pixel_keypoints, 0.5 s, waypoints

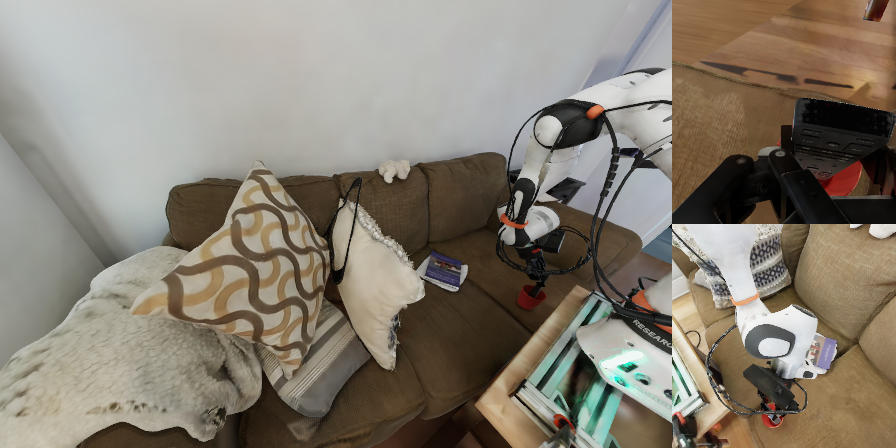R 824 226 850, 46 89 6, -75 42 -52, 46. Camera 796, 5 -82 -57

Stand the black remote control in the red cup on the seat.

R695542516708578502707583526
